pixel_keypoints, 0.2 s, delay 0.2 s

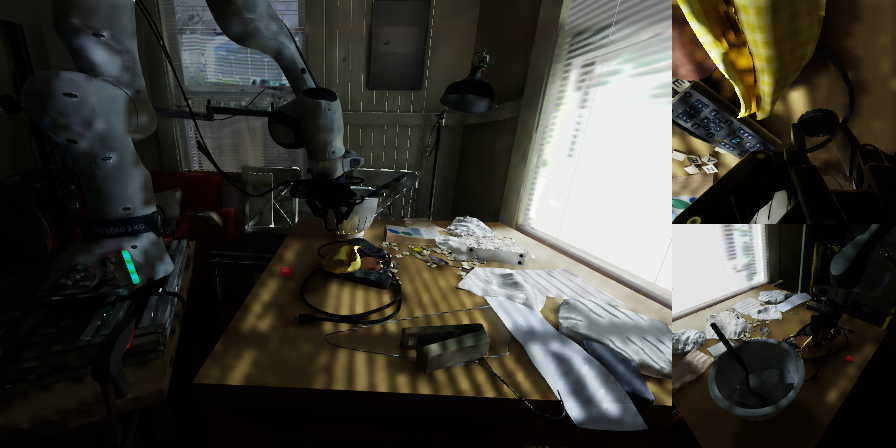R -8 4 763, 7 78 62, -96 -11 25, 29. Camera 324, 2 -96 -28

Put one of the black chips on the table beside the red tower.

R452484508463533519457531508
